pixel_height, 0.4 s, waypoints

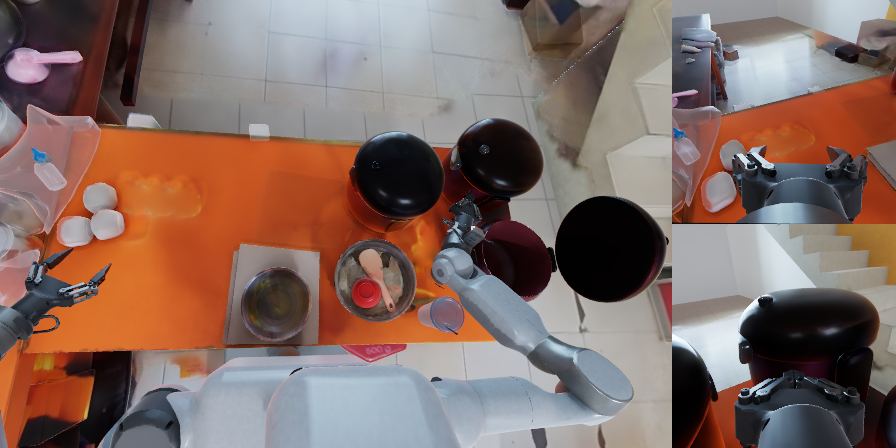R 554 908 392, 42 32 85, 88 6 -47, 0. L -431 817 139, 29 56 78, 93 3 -36, 89. Camera 1076, 14 95 28, 99 -15 0

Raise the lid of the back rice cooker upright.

R471189169500500500501
